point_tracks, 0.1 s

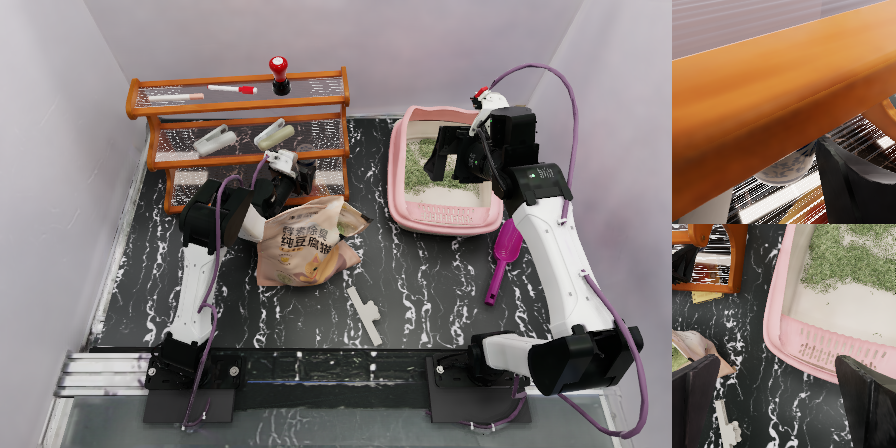R 226 -119 836, -27 -38 89, 96 -5 28, 87. L -88 -160 1134, 46 -81 37, 89 40 -24, 56. Camera 963, 0 -50 -86
0: (485.3, 181.3, 0.730)
1: (425.6, 164.3, 0.822)
2: (473.2, 163.8, 0.851)
10: (280.6, 199.4, 1.089)
11: (315.6, 169.6, 1.125)
12: (291.2, 159.4, 1.143)

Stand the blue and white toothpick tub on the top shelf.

0: (485.3, 181.4, 0.730)
1: (425.6, 164.3, 0.822)
2: (473.2, 163.8, 0.851)
10: (281.0, 198.9, 1.088)
11: (314.1, 167.7, 1.122)
12: (293.0, 158.9, 1.138)
